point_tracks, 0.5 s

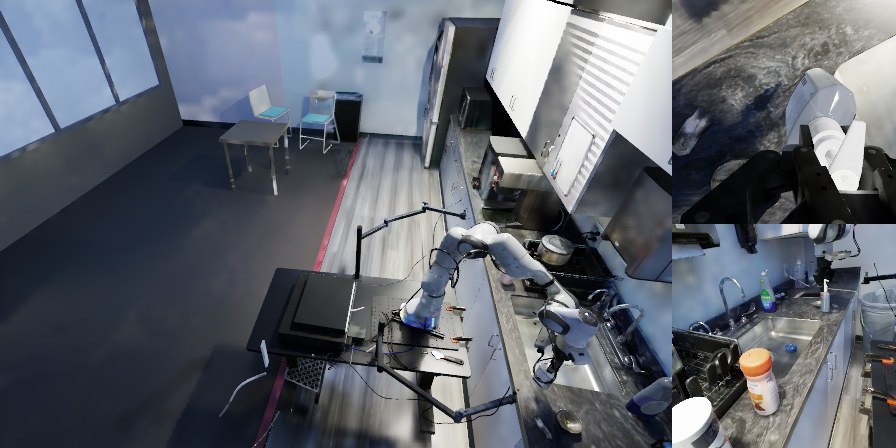R 902 606 1415, -1 79 61, 65 -46 61, 26. Camera 1500, 0 -79 -61
0: (562.7, 352.4, 1.342)
1: (549.4, 372.4, 1.401)
2: (552.3, 364.5, 1.429)

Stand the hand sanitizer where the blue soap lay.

0: (584.5, 357.4, 1.323)
1: (571.3, 375.4, 1.390)
2: (571.2, 371.3, 1.404)
